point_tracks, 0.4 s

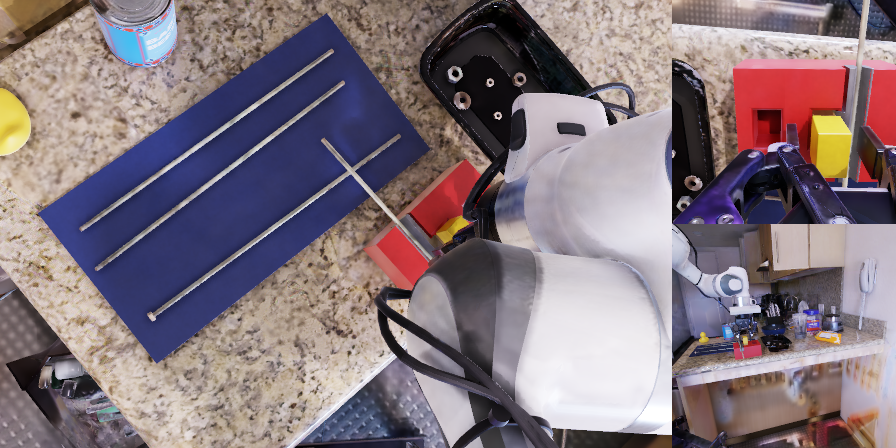R 125 15 661, -19 12 98, -71 66 -22, 48. Camera 708, 19 -11 -98
0: (518.1, 225.0, 0.544)
1: (486.0, 216.3, 0.669)
2: (439.3, 262.7, 0.654)

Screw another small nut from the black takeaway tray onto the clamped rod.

0: (566.7, 179.5, 0.501)
1: (513.6, 187.9, 0.623)
2: (482.4, 217.0, 0.614)
